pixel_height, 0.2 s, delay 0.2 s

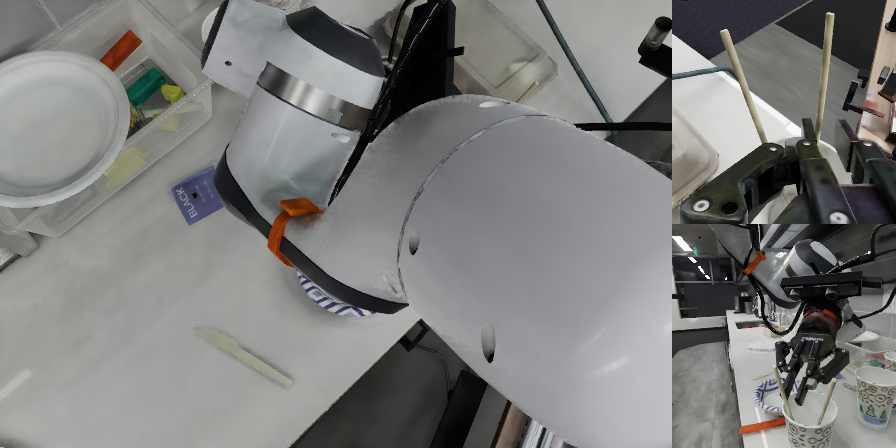R 176 621 300, 83 55 -8, -10 0 -100, 21. Camera 768, 0 95 33, 100 0 0

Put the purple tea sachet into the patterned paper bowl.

R437142169501508509499
